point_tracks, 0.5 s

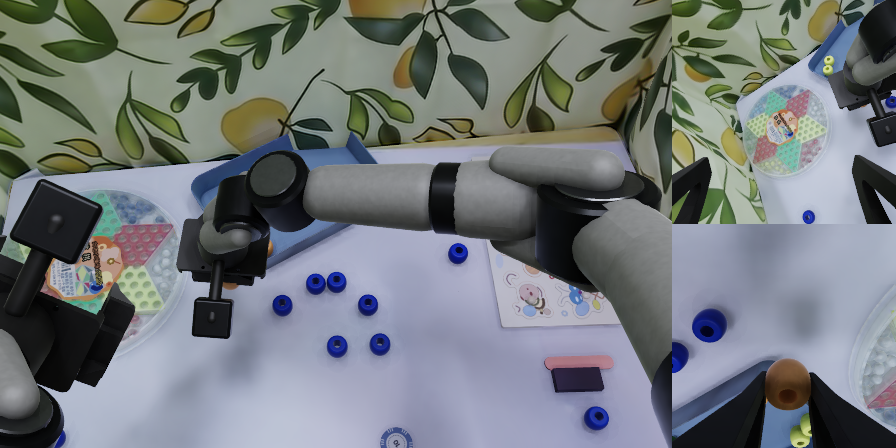R -136 67 835, -7 45 89, -100 -8 -3, 26. L -225 39 517, -8 -36 93, 87 43 24, 89. Camera 827, 0 -53 -85
0: (221.6, 235.0, 0.728)
1: (248.1, 277.2, 0.836)
2: (212.2, 274.4, 0.834)
10: (-7.7, 355.2, 0.406)
11: (119.5, 299.9, 0.531)
12: (-14.2, 243.7, 0.504)

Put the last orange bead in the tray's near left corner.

0: (252.1, 181.2, 0.771)
1: (262.7, 224.3, 0.880)
2: (248.0, 222.3, 0.879)
